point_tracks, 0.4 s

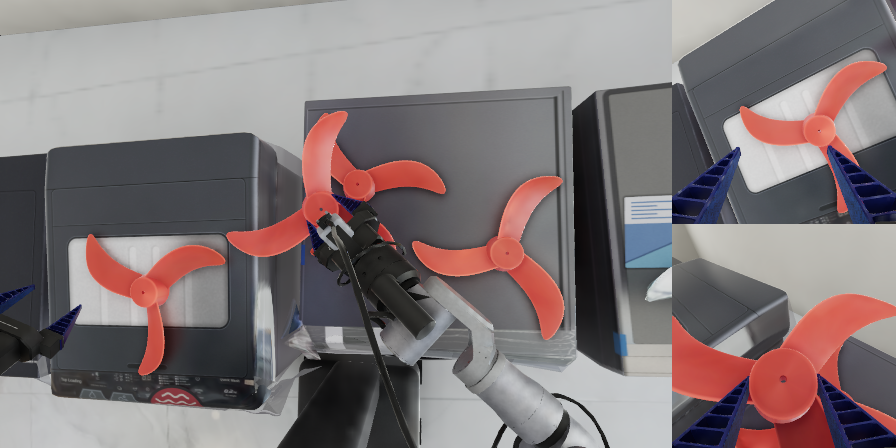R -26 -26 741, -58 -59 56, 69 -72 -4, 67. L -485 128 672, 21 -46 86, 92 38 -3, 88. Camera 894, -20 -6 -98
0: (361.8, 250.2, 0.674)
1: (306.7, 227.0, 0.743)
2: (338.3, 193.9, 0.740)
10: (-16.0, 350.7, 0.569)
11: (81.6, 311.1, 0.671)
12: (24.7, 286.7, 0.673)

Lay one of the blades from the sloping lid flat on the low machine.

0: (389.5, 239.4, 0.680)
1: (344.1, 203.8, 0.748)
2: (362.8, 188.6, 0.746)
10: (3.5, 352.8, 0.587)
11: (95.4, 313.4, 0.689)
12: (39.2, 290.7, 0.692)
